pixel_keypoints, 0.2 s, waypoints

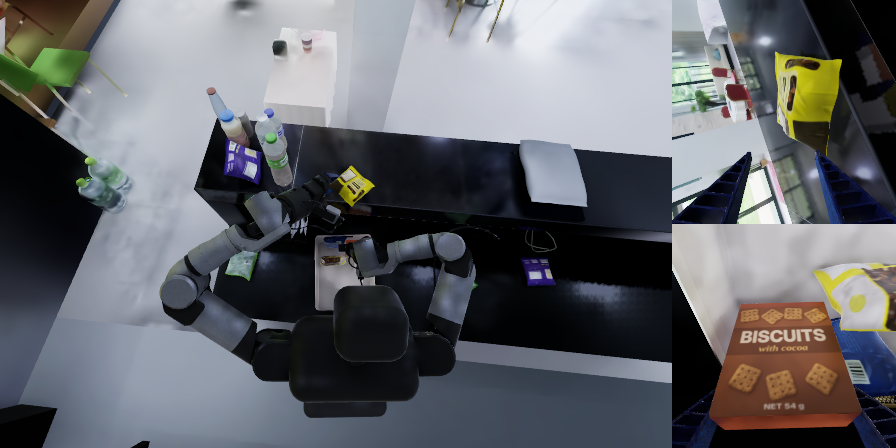R 90 92 1192, -3 0 100, -100 3 -3, 96. L -8 -129 900, 62 -38 69, -37 64 67, 61. Camera 1281, 1 -36 -93

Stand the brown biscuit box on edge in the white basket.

R524537504532532503508533504 L473458500493456503503425496
